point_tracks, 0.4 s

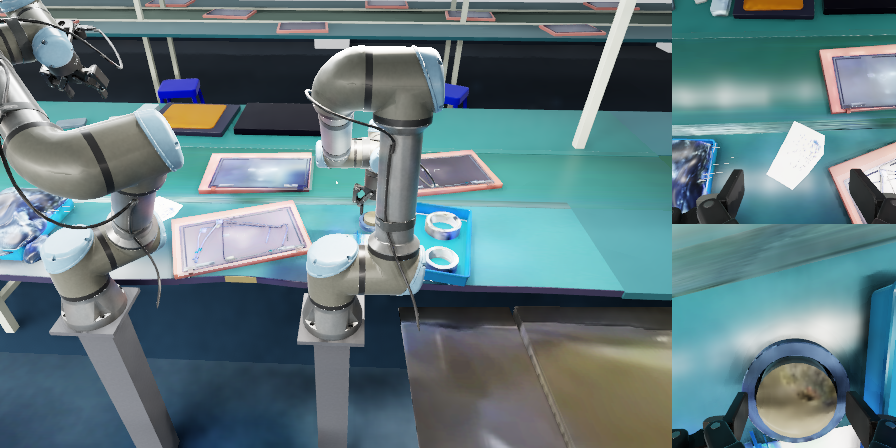R 125 -29 1465, 0 80 59, 97 15 -20, 82. L -665 -344 1220, 2 41 91, 100 3 -4, 87. Camera 881, 0 -81 -59
0: (376.8, 183.2, 1.394)
1: (359.3, 212.7, 1.475)
2: (390.3, 217.2, 1.455)
10: (64.1, 63.8, 1.111)
11: (109.0, 96.8, 1.218)
12: (70.0, 96.0, 1.222)

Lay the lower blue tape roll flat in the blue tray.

0: (376.7, 184.5, 1.397)
1: (359.9, 214.1, 1.478)
2: (389.6, 218.4, 1.459)
